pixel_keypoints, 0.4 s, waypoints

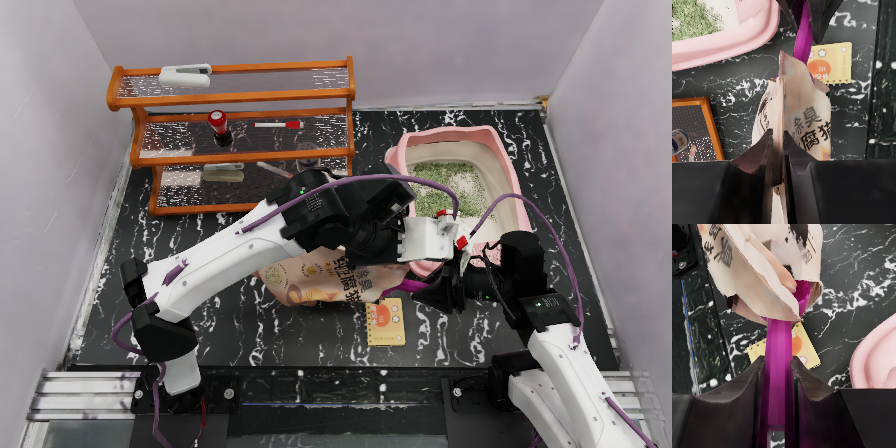R 156 121 846, -91 -7 42, 36 -65 67, 20. L 71 48 744, 52 27 81, -6 96 -28, 6. Camera 934, -1 -51 -86

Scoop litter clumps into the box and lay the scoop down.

R648605522580601513582588497 L507516501545554500545535498
